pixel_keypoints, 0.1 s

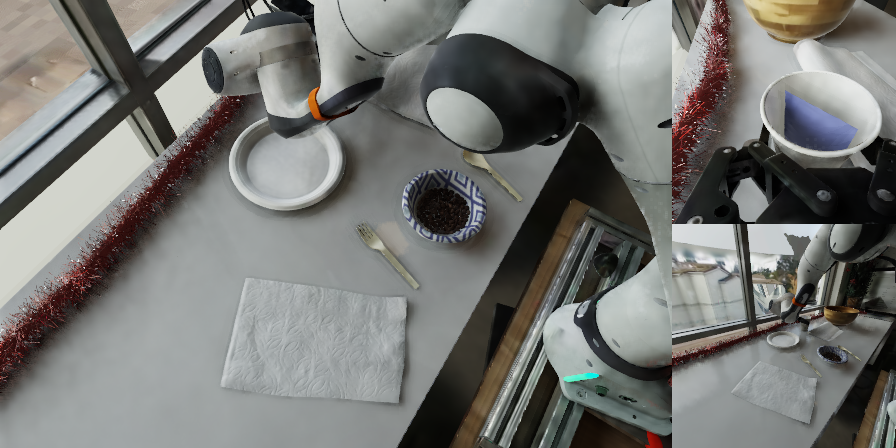R 28 -354 915, 63 -36 69, 70 64 -31, 82. Camera 735, 0 -44 -90

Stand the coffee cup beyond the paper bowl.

R475240470497213474533251473
